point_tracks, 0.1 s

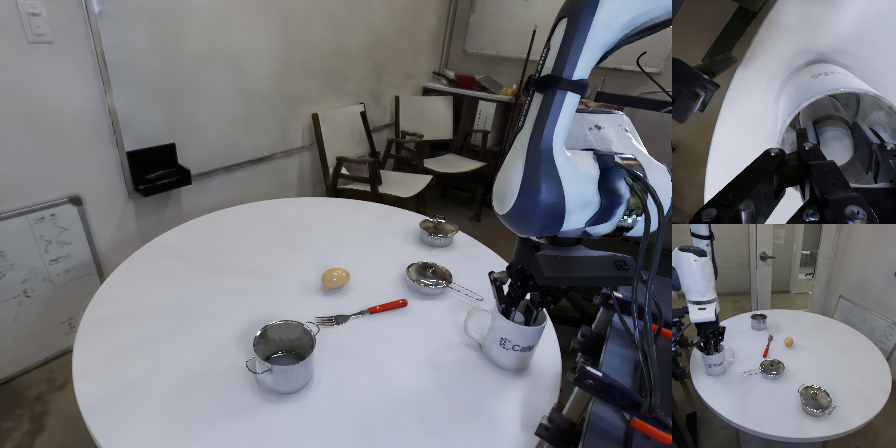R 302 158 655, -5 88 48, -100 -3 -5, 31. Camera 513, 5 -88 -47
0: (539.0, 258.7, 0.598)
1: (532.4, 319.1, 0.656)
2: (502.8, 318.6, 0.654)

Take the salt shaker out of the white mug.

0: (559.9, 236.1, 0.560)
1: (541.9, 302.3, 0.618)
2: (529.2, 302.1, 0.617)
